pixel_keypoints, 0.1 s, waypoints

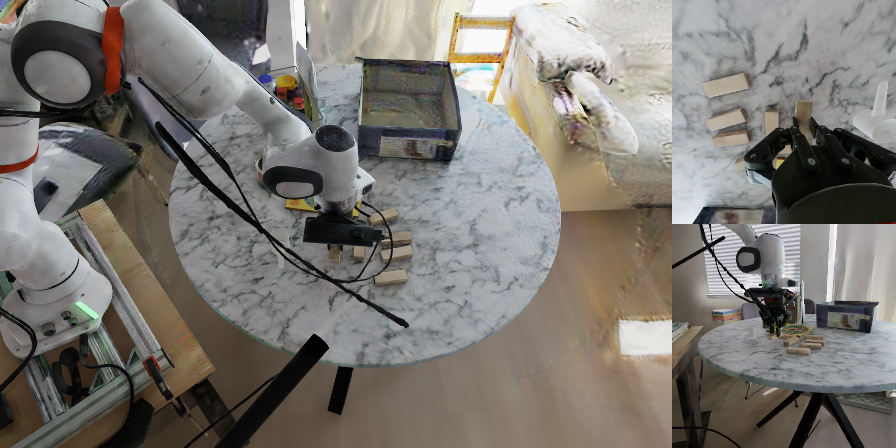R -1 49 1091, 0 59 81, -100 -6 5, 25. Camera 942, 0 -60 -80

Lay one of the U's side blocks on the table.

R479506460488556461474550465
